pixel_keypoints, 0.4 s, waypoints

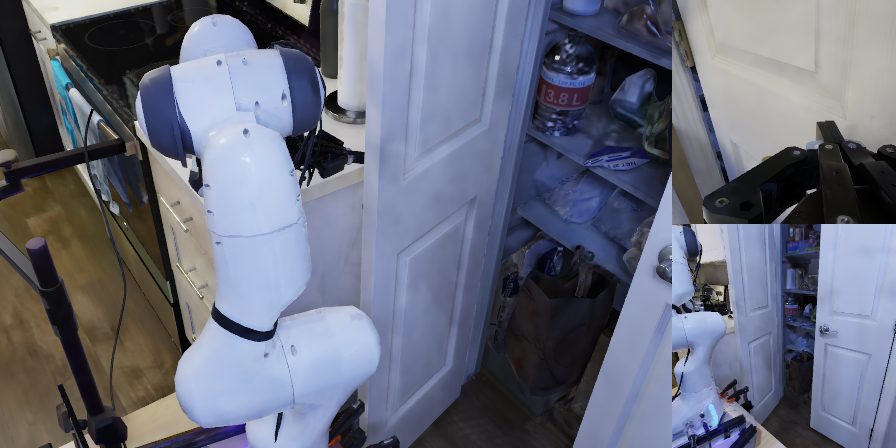R 45 -130 1336, 97 10 20, 9 67 -73, 0. Camera 877, 0 -78 -63

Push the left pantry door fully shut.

R463390507523400501523407504
